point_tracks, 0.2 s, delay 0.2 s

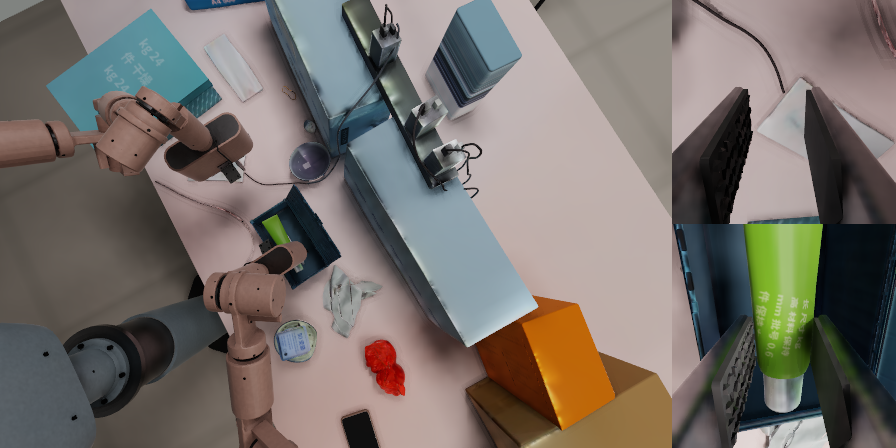R -111 86 795, 19 -5 98, 82 -54 -18, 26. L -241 -132 771, 1 10 100, -84 55 -4, 24. Camera 911, -1 -9 -100
0: (272.0, 267.5, 0.678)
1: (283.2, 263.8, 0.800)
2: (298.2, 253.9, 0.791)
10: (215.5, 152.4, 0.651)
11: (227.2, 173.4, 0.770)
12: (242.7, 163.5, 0.772)

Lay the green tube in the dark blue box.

0: (284.1, 263.3, 0.749)
1: (294.6, 259.8, 0.870)
2: (304.5, 253.3, 0.864)
10: (215.6, 153.6, 0.652)
11: (227.5, 174.3, 0.770)
12: (242.6, 164.8, 0.772)
